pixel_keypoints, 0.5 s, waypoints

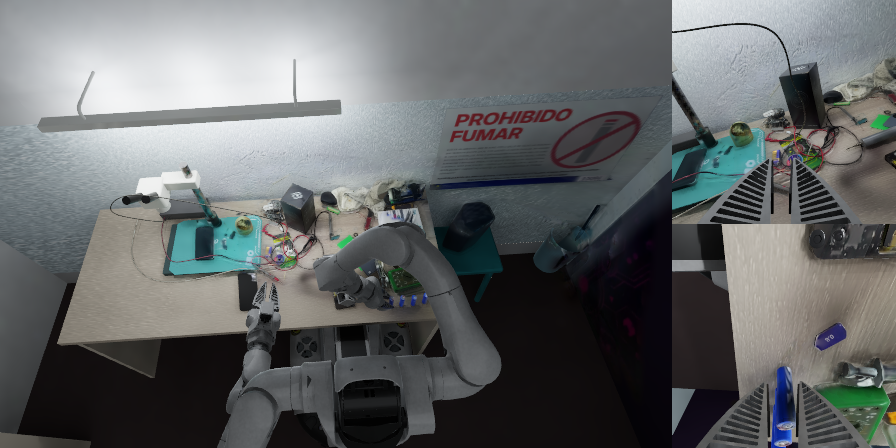R 189 280 1381, 55 37 75, -17 -83 53, 29. L -222 208 1274, -3 -59 81, 97 19 18, 18. Camera 1367, -2 -53 -85

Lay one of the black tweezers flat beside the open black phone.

R535601482552625481549601485 L429636500440595501426592499
